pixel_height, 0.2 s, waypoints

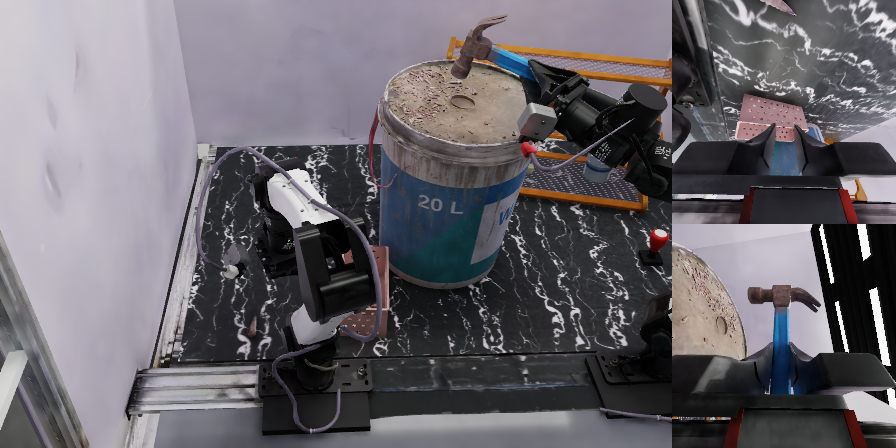R 304 515 973, -73 -28 62, 26 -96 -13, 25. L -53 879 911, 3 99 14, -40 -12 91, 31. Camera 997, 0 65 76, 100 0 0

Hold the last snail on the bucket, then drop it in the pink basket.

R529074482500500500475 L290283102492457491501
